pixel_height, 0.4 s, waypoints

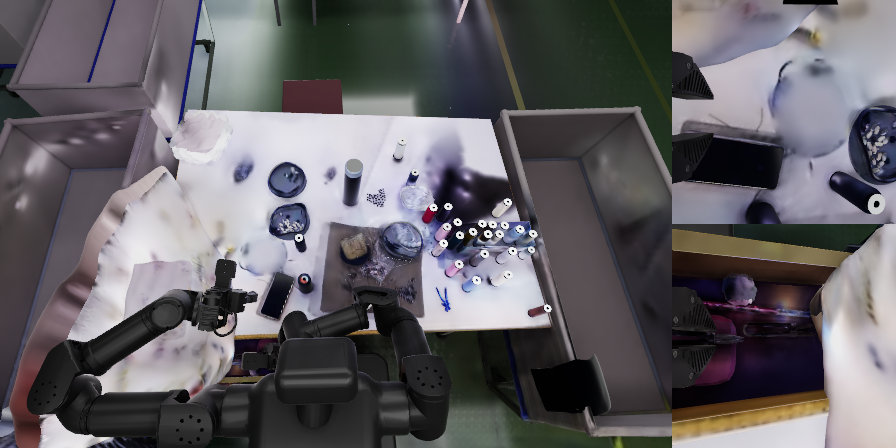R -231 1323 69, -42 90 9, 1 -10 100, 13. L -273 1107 234, 4 95 30, 99 0 -15, 31. Camera 1487, 1 92 39, 100 -1 0

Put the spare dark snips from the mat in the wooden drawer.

R267354151500500500487 L246295380500500500500
